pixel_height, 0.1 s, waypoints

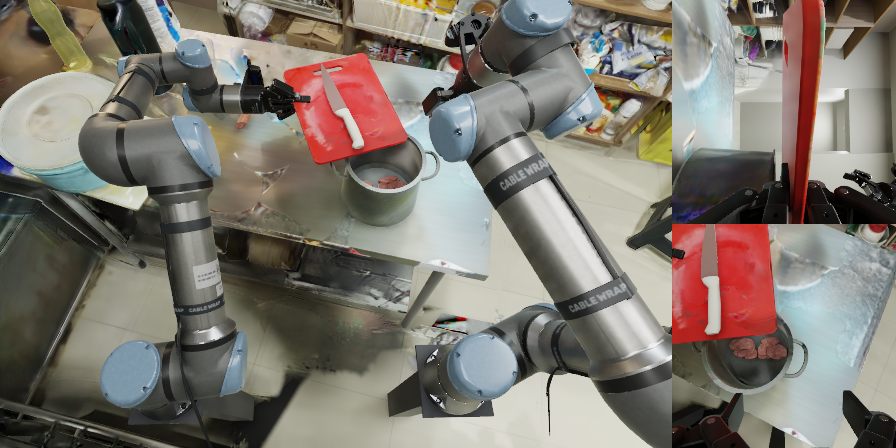R 239 622 577, -7 95 30, 97 0 23, 88. L -72 822 803, 100 -3 -5, -3 -100 0, 9. Camera 1022, 1 89 46, 100 -1 0

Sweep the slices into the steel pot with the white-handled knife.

R451114400500501500499 L296104216501495501491
